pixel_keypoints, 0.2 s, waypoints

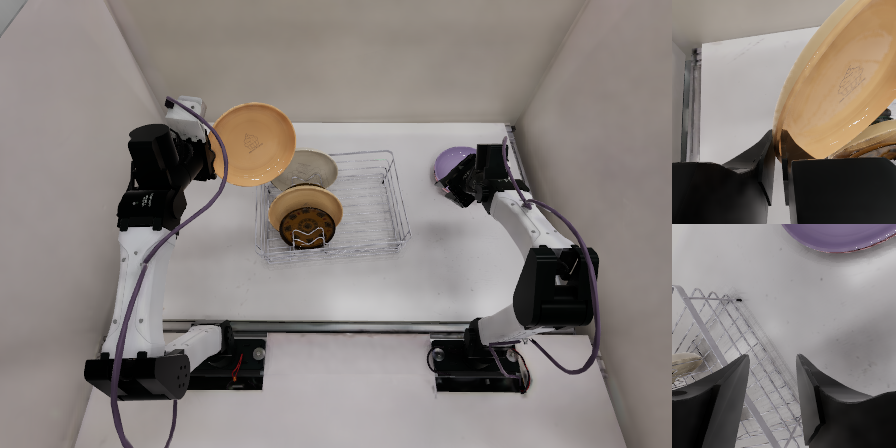R 290 -97 966, -10 -21 97, 68 70 22, 39. L -264 -148 765, 12 -62 77, 99 13 -4, 4. Camera 940, 0 -50 -87

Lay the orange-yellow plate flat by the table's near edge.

R618461483590435480609456484 L342470525372431532364432534
